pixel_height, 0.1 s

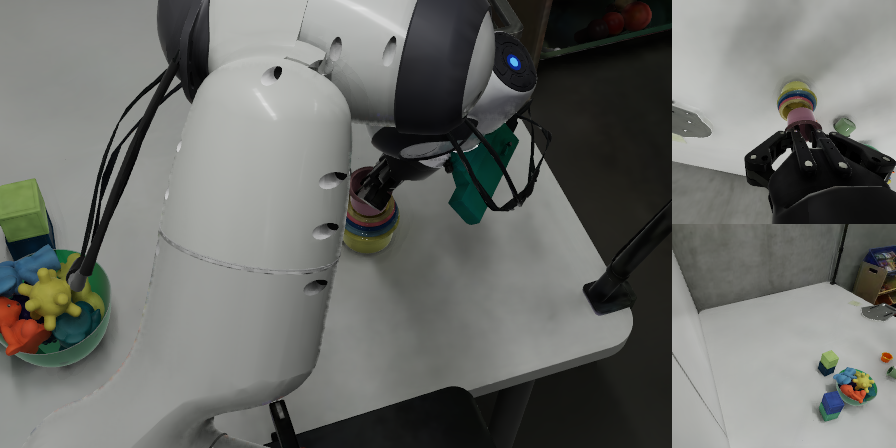R 42 1047 802, -40 89 21, -44 1 -90, 18. Camera 1152, 0 81 58, 100 0 0

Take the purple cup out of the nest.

R365190114498500501522
